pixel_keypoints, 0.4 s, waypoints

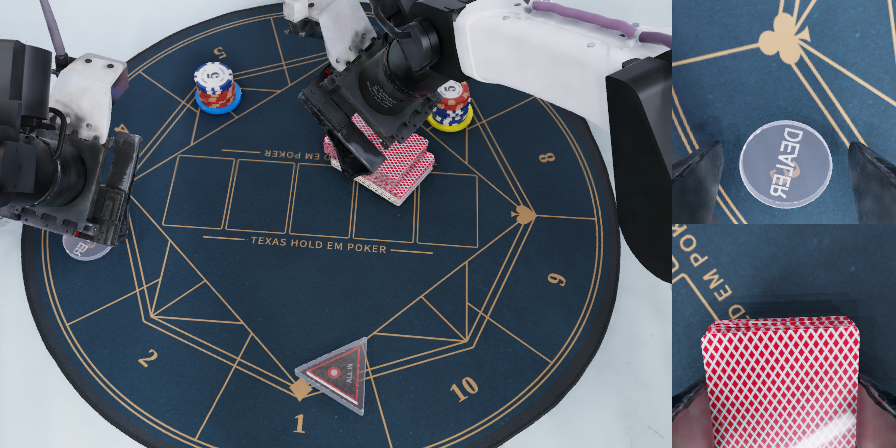R 31 -82 911, -43 22 87, 60 -65 46, 63. L -237 -9 858, 16 0 99, 95 25 -15, 63. Camera 731, 0 -56 -83

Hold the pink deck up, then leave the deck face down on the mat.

R593303482518381495542342474 L185457470292481473209446474
